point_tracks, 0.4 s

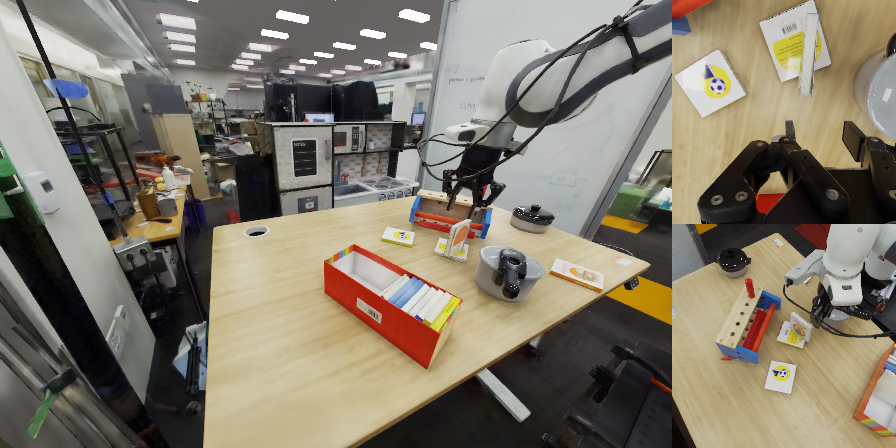R 325 -35 601, -6 86 50, 62 43 -66, 51. Camera 406, 2 -89 -45
0: (477.3, 165.2, 0.541)
1: (447.7, 205.7, 0.625)
2: (474.3, 216.3, 0.578)

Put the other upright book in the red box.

0: (478.8, 164.3, 0.576)
1: (452.2, 204.1, 0.656)
2: (478.1, 212.9, 0.607)
